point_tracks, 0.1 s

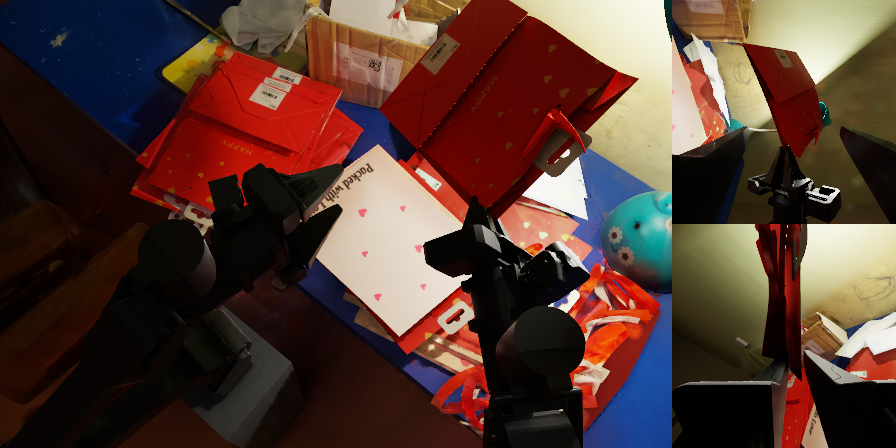R 157 -18 635, -7 -90 44, 63 30 72, 11. L -3 -31 634, 79 -56 27, 1 -42 -91, 86. Camera 875, 0 -41 -91
0: (503.0, 314.7, 0.582)
1: (474.6, 203.0, 0.624)
2: (487.4, 212.2, 0.646)
10: (240.3, 258.5, 0.602)
11: (332.9, 170.0, 0.586)
12: (332.8, 216.4, 0.682)

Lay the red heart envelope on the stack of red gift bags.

0: (501.2, 314.6, 0.583)
1: (472.4, 206.0, 0.631)
2: (487.7, 208.3, 0.638)
10: (240.4, 258.5, 0.602)
11: (332.9, 169.9, 0.586)
12: (332.9, 216.3, 0.682)
